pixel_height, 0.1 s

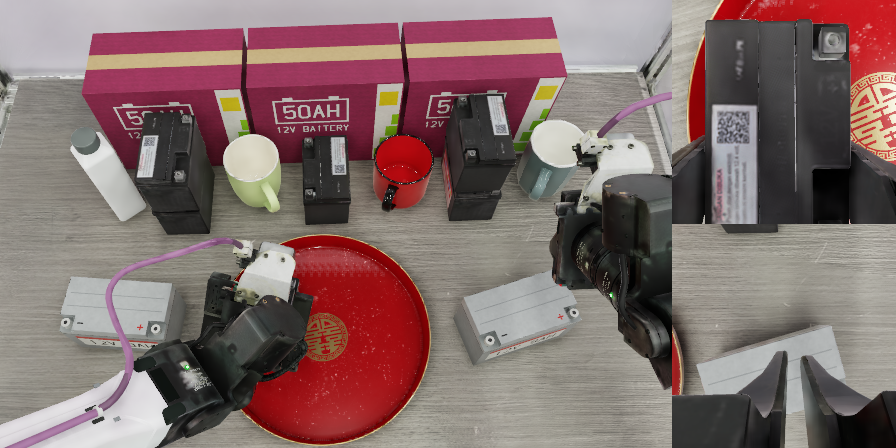R 255 643 297, -3 67 75, 100 -1 5, 7. L -105 775 250, 10 66 74, 97 9 -21, 71. Camera 858, -1 89 45, 100 1 0

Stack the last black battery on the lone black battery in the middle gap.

R562244215500500500499 L270303106510498491483
